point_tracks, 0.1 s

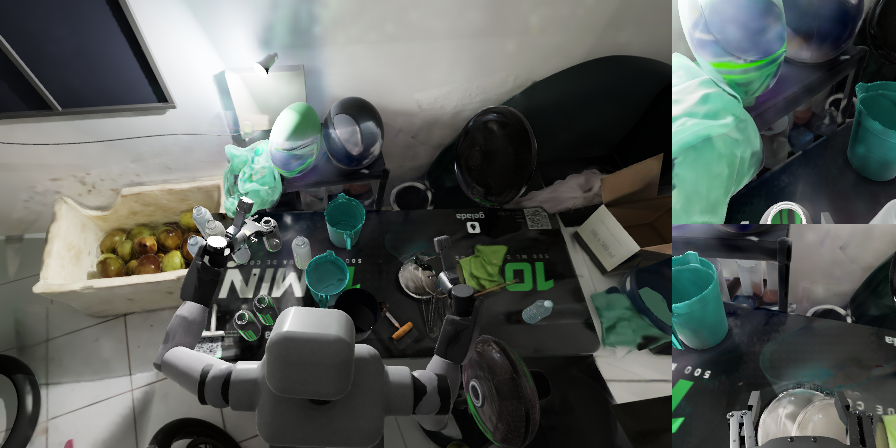R 313 105 1321, -17 -41 89, 98 -20 10, 70. L -263 -5 1419, 40 -34 85, 87 44 -23, 69. Camera 1448, 0 -48 -87
0: (442.8, 273.4, 1.214)
1: (415.3, 257.6, 1.317)
2: (440.6, 252.1, 1.325)
10: (244.4, 234.6, 1.317)
11: (274.3, 228.0, 1.409)
12: (254.1, 217.2, 1.429)

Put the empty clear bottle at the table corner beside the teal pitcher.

10: (246.1, 233.4, 1.324)
11: (275.9, 226.9, 1.415)
12: (255.9, 216.2, 1.436)
